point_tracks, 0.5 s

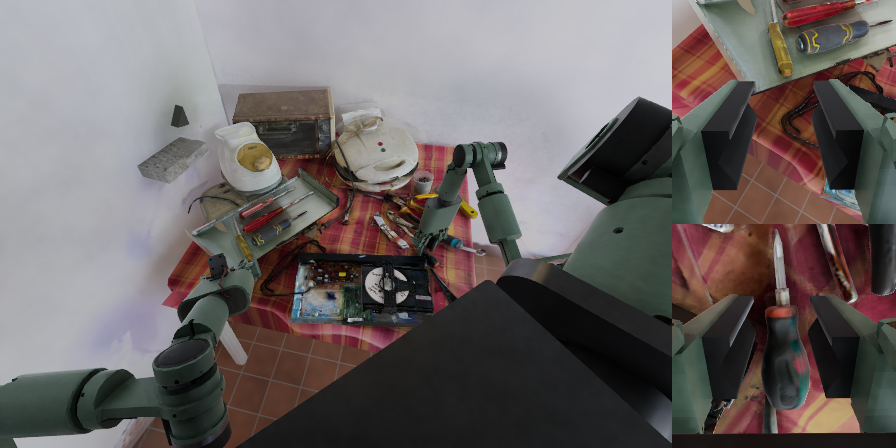R 270 73 967, -5 69 73, 91 -26 31, 28. L -203 91 644, -16 -14 98, 95 -29 11, 29. Base. Head -32 48. Camera 804, 0 -67 -75
0: (436.6, 220.7, 0.879)
1: (418.9, 250.5, 0.959)
2: (431.9, 245.9, 0.974)
10: (223.8, 289.3, 0.526)
11: (246.8, 265.4, 0.646)
12: (222.9, 272.9, 0.641)
base: (0.000, 0.000, 0.000)
head: (-0.562, 0.838)

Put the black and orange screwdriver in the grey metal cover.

0: (436.3, 222.9, 0.883)
1: (422.6, 251.3, 0.966)
2: (428.0, 249.4, 0.973)
10: (223.8, 289.3, 0.526)
11: (247.2, 265.3, 0.646)
12: (222.5, 273.1, 0.641)
